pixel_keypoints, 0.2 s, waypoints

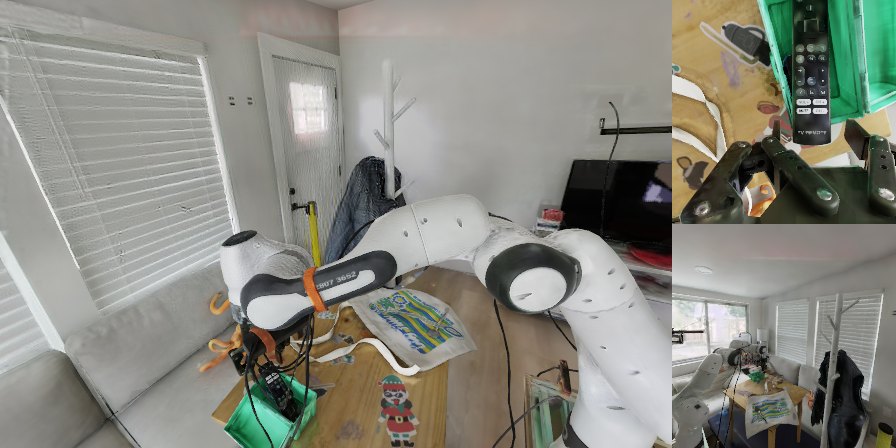R -165 345 638, 6 93 36, -74 29 -61, 65. Camera 618, -6 -93 -36

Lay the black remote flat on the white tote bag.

R423656500440707481423724520
